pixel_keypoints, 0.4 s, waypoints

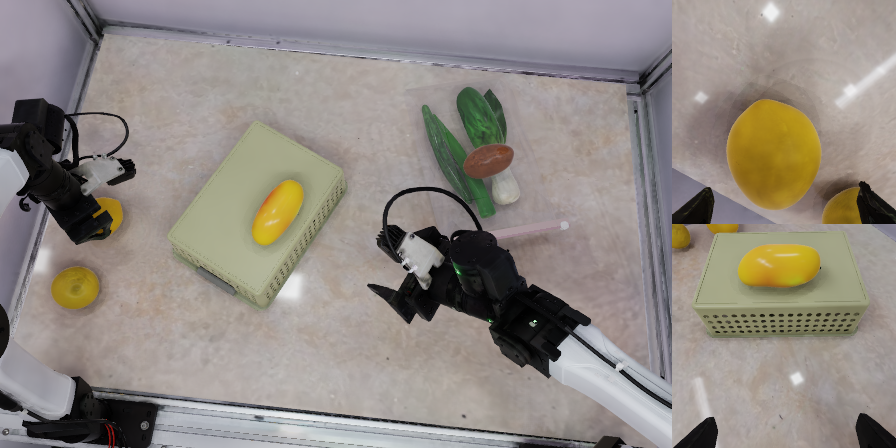R 82 61 778, -69 -21 70, 53 -80 28, 83. L -426 -16 895, -1 35 94, 64 72 -26, 88. Camera 920, 1 -32 -95

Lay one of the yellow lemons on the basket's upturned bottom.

R622596500538601501570521499 L232454546281525543246459540
